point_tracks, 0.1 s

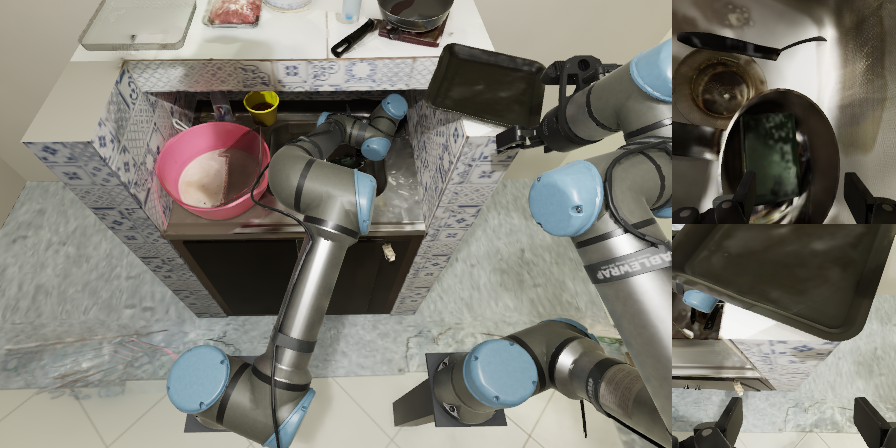R 358 -145 694, -4 6 100, 100 -3 4, 88. L 56 -274 1317, -40 21 89, -13 -98 17, 70. Camera 1085, 2 -53 -85
0: (563.9, 128.9, 0.574)
1: (494.6, 149.4, 0.692)
2: (549.1, 148.2, 0.696)
10: (366.9, 135.0, 1.210)
11: (349.7, 137.5, 1.325)
12: (353.0, 160.8, 1.309)

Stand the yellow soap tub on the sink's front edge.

10: (367.1, 134.7, 1.207)
11: (349.9, 137.2, 1.322)
12: (353.2, 160.3, 1.307)
